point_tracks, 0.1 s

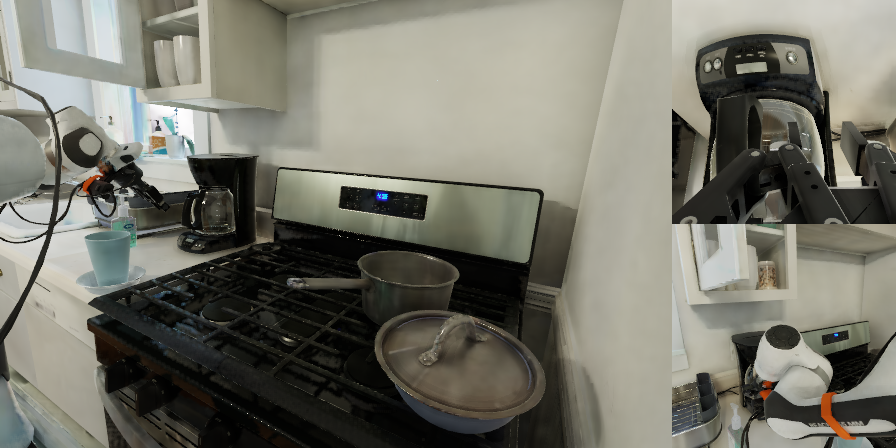R -552 -56 1037, 37 64 68, -78 -19 60, 36. Camera 350, 5 -97 -22
0: (131.6, 178.6, 0.956)
1: (165.7, 207.6, 1.020)
2: (157.6, 204.9, 1.054)

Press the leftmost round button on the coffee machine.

0: (122.6, 160.2, 0.895)
1: (161.2, 194.6, 0.943)
2: (146.9, 190.8, 1.002)
